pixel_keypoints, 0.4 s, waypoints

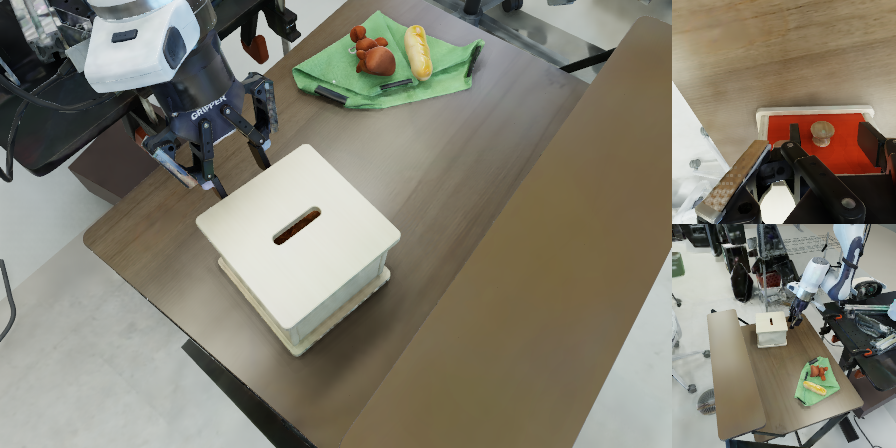R -105 -52 534, 22 65 73, 75 -59 30, 55. Camera 535, 1 -45 -89

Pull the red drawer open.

R374333542390491531445432532
